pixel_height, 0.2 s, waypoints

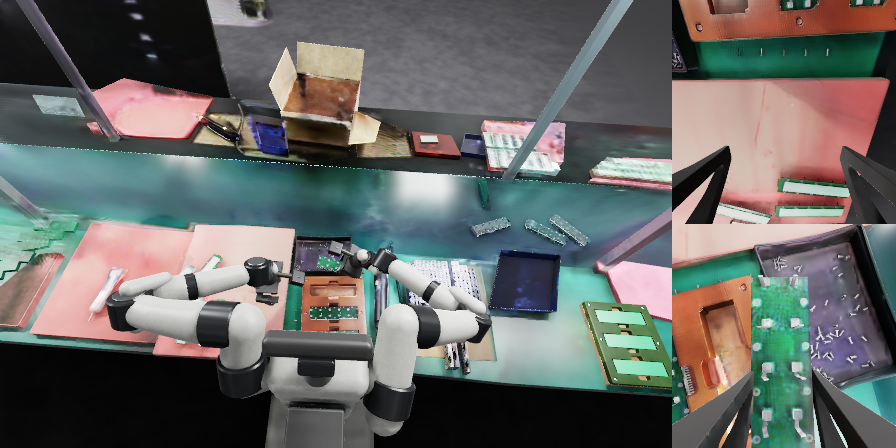R 48 1121 570, -53 83 19, 28 -4 96, 44. L -176 1066 453, 1 100 -5, -4 -5 -100, 89. Camera 1235, 2 83 56, 100 -3 0

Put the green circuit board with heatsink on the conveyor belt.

R346257111501527504489 L273290168500500500499
